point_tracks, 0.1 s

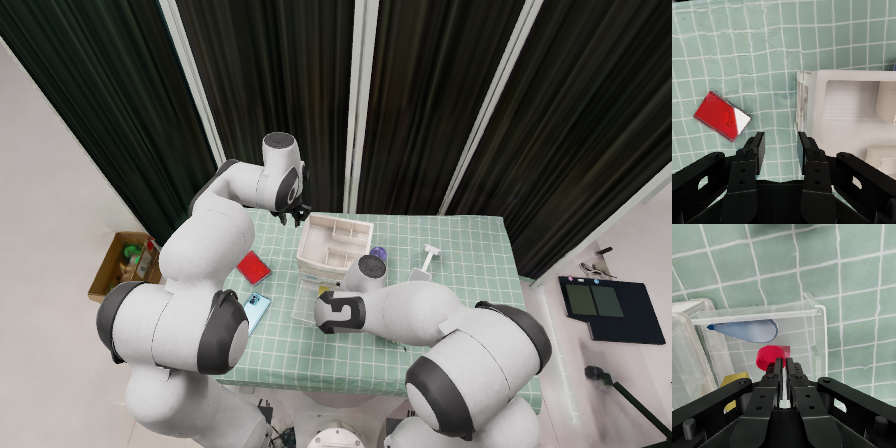R 16 265 1164, -21 51 84, -26 79 -55, 3. L -136 -9 1123, -2 56 83, 98 16 -8, 30. Camera 1210, 2 -56 -83
0: (350.6, 296.2, 1.064)
1: (342.0, 306.2, 1.170)
2: (340.1, 313.1, 1.157)
10: (287.1, 196.2, 1.024)
11: (298.7, 222.3, 1.121)
12: (282.4, 219.6, 1.125)

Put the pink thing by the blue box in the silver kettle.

0: (370.7, 299.7, 1.046)
1: (365.2, 311.4, 1.151)
2: (363.6, 317.4, 1.140)
10: (287.1, 196.2, 1.024)
11: (298.8, 222.3, 1.121)
12: (282.3, 219.6, 1.125)
